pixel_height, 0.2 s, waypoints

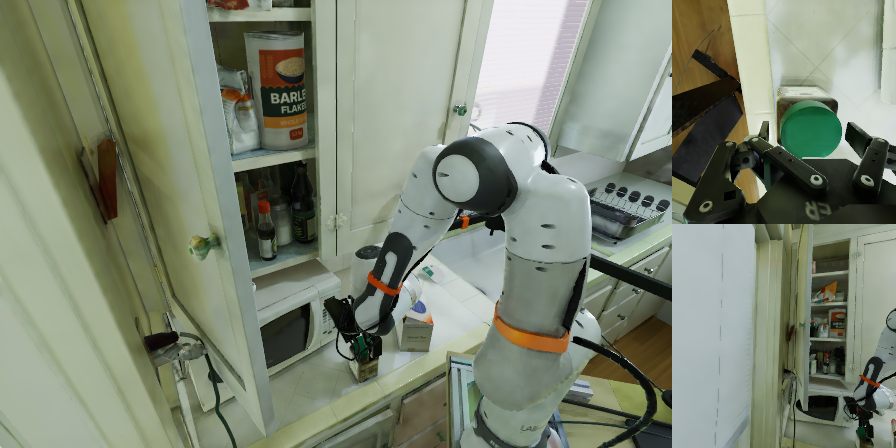R 80 831 687, 0 100 0, -40 0 92, 85. Camera 940, 0 51 86, 100 0 0

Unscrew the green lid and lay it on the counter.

R364347109500500500499
